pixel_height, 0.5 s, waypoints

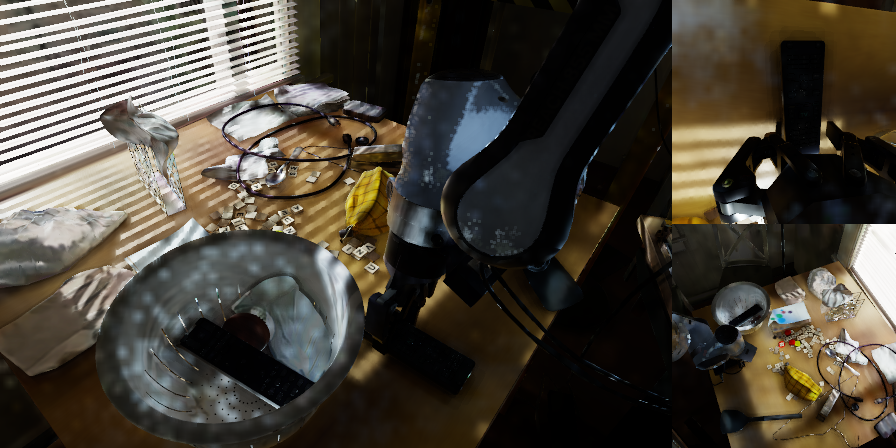R 83 505 368, -12 98 -16, -63 -20 -75, 65. Camera 529, 0 65 76, 100 -1 0

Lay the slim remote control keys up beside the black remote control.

R400315061500500500492
